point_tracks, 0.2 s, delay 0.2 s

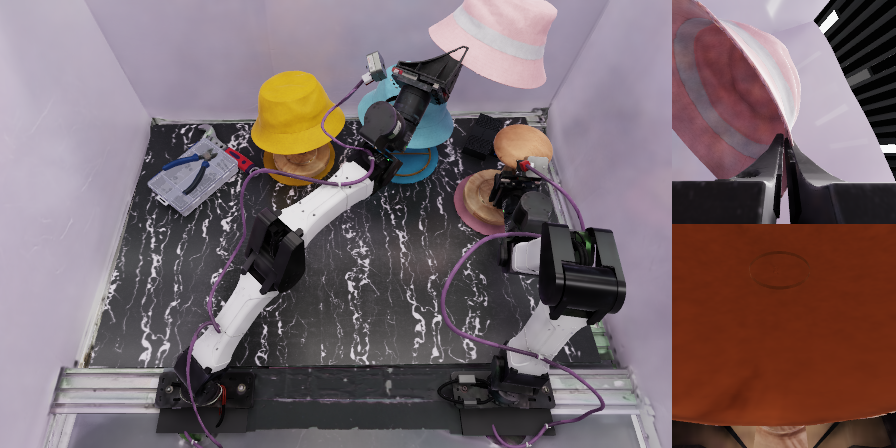R 400 -110 1023, 11 -83 54, 99 9 -7, 31. L 214 -300 762, 44 -89 -13, -36 -5 -93, 0. Camera 958, -2 -50 -86
0: (511.8, 219.2, 0.958)
1: (495.4, 176.1, 1.025)
2: (517.6, 177.9, 1.021)
10: (426.6, 115.6, 0.777)
11: (457.9, 49.9, 0.753)
12: (459.0, 54.8, 0.772)

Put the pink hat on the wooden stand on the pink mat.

0: (512.8, 217.6, 0.956)
1: (502.9, 175.1, 1.022)
2: (511.6, 175.8, 1.020)
10: (426.6, 115.6, 0.778)
11: (457.9, 50.0, 0.753)
12: (459.1, 54.8, 0.772)
